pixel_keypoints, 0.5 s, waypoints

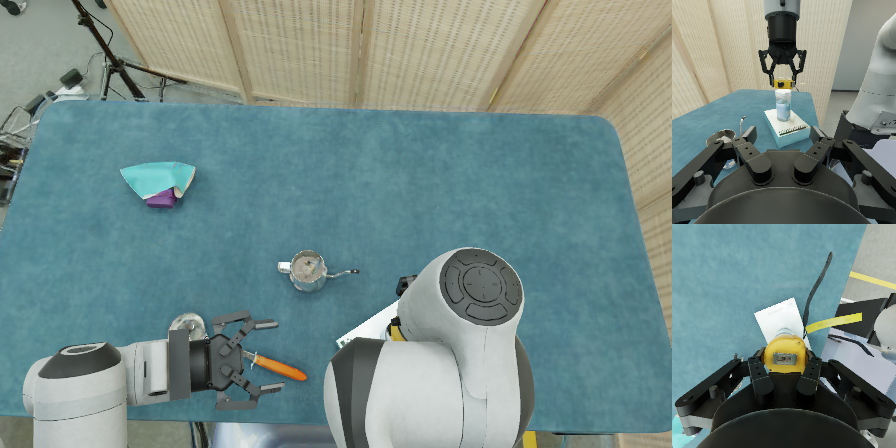R 115 167 657, -2 35 94, 19 92 -34, 57. L -95 210 673, 95 -4 31, 15 93 -34, 85. Camera 856, 3 -35 -94

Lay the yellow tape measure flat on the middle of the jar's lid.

R586643521568642507574677528 L363710500445748499438643501
